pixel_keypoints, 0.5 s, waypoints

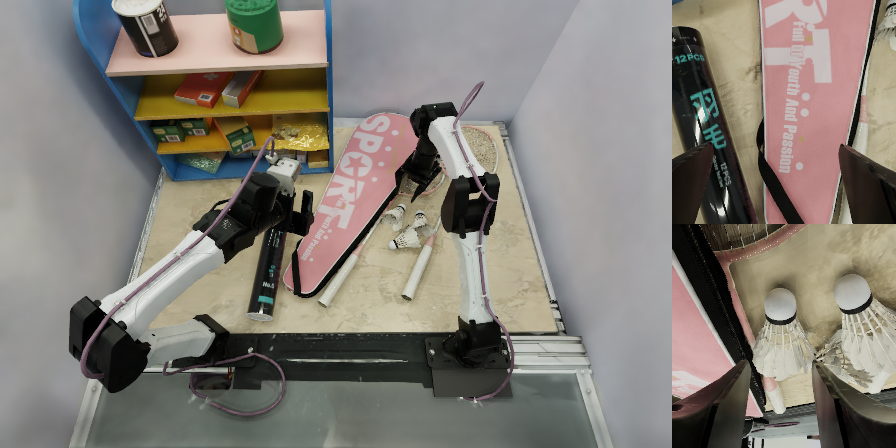R 202 -86 1051, -9 60 79, 81 51 -30, 42. L -99 -29 878, 38 -33 86, 91 27 -30, 86. Camera 954, 0 -49 -87

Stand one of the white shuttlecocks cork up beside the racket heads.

R575432527557466526573480530 L431508500
